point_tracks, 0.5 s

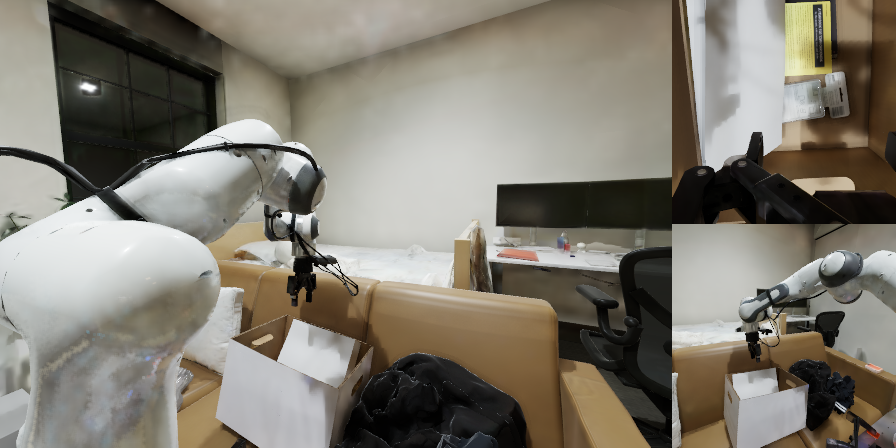R -121 287 960, -2 99 -11, -45 -11 -89, 85. Camera 721, -1 -100 -8
0: (303.1, 270.4, 0.973)
1: (309.9, 302.3, 1.006)
2: (293.4, 307.0, 0.913)

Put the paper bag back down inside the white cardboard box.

0: (298.1, 264.8, 0.941)
1: (304.5, 298.4, 0.972)
2: (287.1, 302.1, 0.879)
